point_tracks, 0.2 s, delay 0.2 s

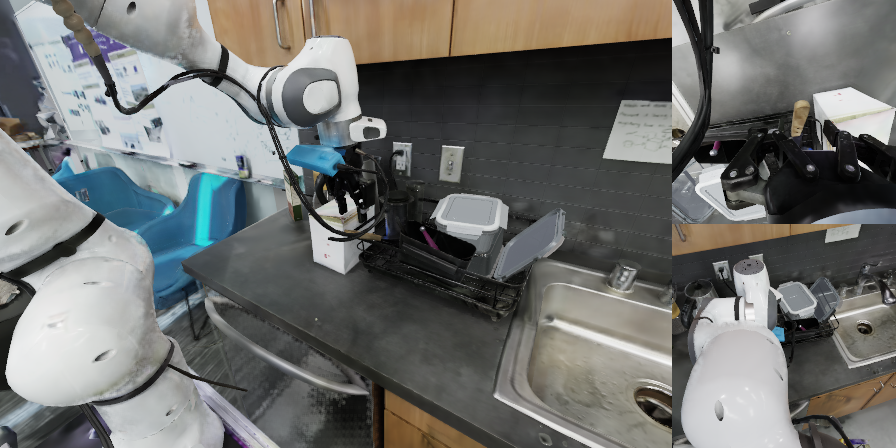R 38 -21 692, 15 85 50, -64 -31 71, 62. Camera 504, -7 -89 -45
0: (345.6, 164.3, 0.631)
1: (365.4, 220.1, 0.663)
2: (340.9, 209.7, 0.721)

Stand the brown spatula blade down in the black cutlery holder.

0: (346.3, 164.4, 0.634)
1: (365.7, 220.1, 0.665)
2: (341.4, 209.7, 0.723)
